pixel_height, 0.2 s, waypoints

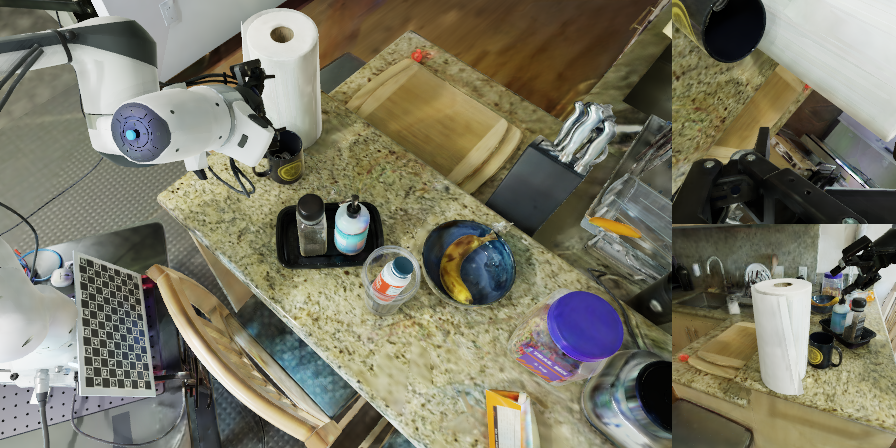R -94 626 573, 35 62 71, -21 -68 70, 86. Camera 887, 2 89 46, 100 -2 0

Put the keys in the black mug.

R275104261500500500501
